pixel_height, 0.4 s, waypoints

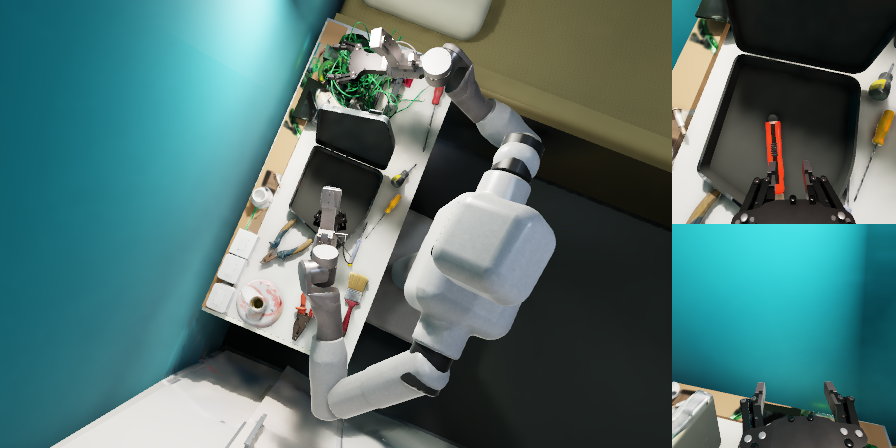R -3 1145 548, -95 28 17, 17 -3 98, 70. L -9 1317 193, 11 79 60, 99 -3 -15, 31. Camera 1397, 0 99 12, 100 0 0

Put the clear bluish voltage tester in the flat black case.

L355254065488529495500
